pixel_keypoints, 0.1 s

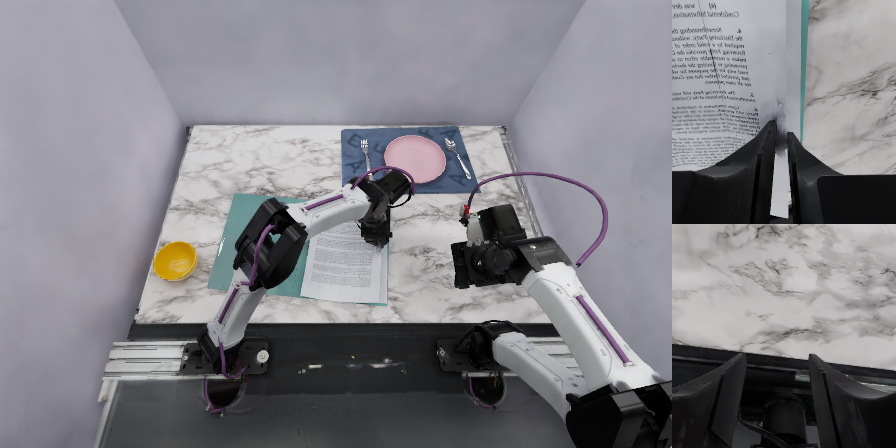R 316 132 778, -5 18 98, 99 -13 8, 51. L 120 50 896, 23 31 92, 97 0 -24, 8. Camera 852, 0 -49 -87

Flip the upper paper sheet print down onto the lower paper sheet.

R658581500616586500646579500 L541510509548527511541527508
